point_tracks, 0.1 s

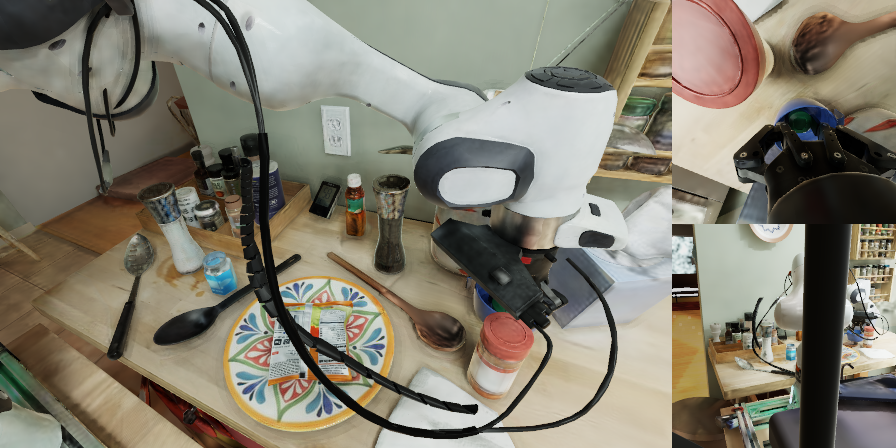R 269 130 491, 18 76 63, -36 -54 76, 42. Camera 449, -8 -81 -59
0: (520.7, 253.2, 0.415)
1: (522.0, 321.4, 0.467)
2: (491.6, 292.4, 0.514)

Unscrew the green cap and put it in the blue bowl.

0: (523.5, 248.4, 0.422)
1: (514.1, 305.0, 0.491)
2: (503.7, 295.2, 0.507)
